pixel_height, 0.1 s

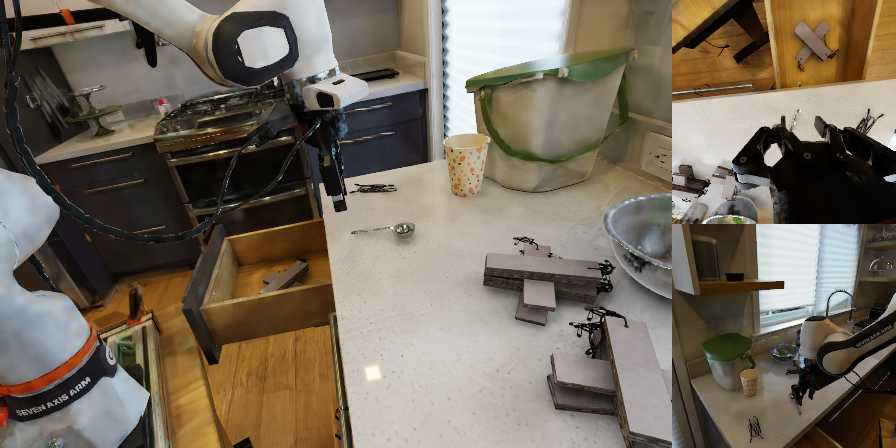R -39 285 589, 6 100 0, 2 0 100, 56. Camera 369, -8 49 87, 99 17 0

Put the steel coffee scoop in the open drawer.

R359200080499518505499
